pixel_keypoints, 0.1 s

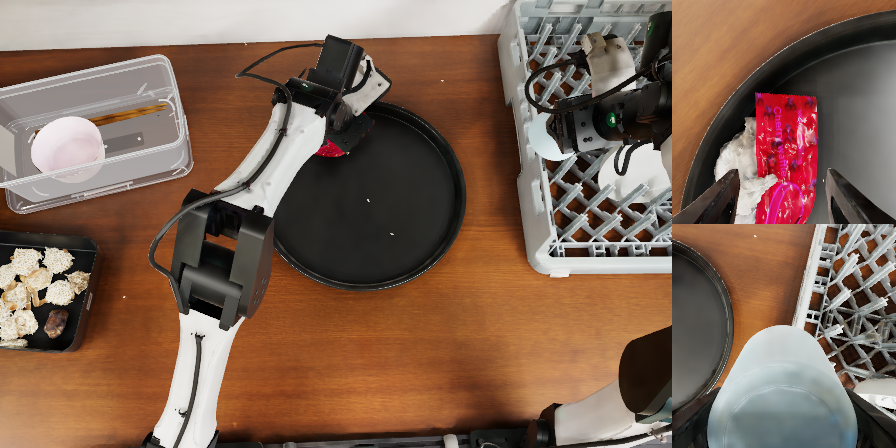R 324 -139 757, -12 -12 99, 97 -21 10, 64. L 19 -174 951, 22 -9 97, 73 67 -10, 50. Camera 893, 0 -37 -93

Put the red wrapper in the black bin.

R794338500710356500763340500 L498339502532371500497325502
